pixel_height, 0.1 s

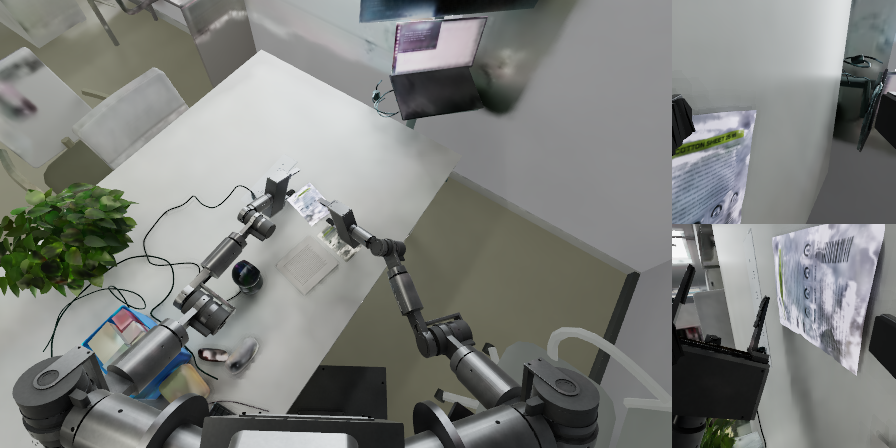R -32 1238 668, -59 44 68, 28 90 -33, 96. L -158 1250 806, 47 47 75, 25 -88 40, 96. Camera 1321, 1 90 44, 100 -1 0

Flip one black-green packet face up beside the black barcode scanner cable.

R324210077500500500500 L294182065500501500501
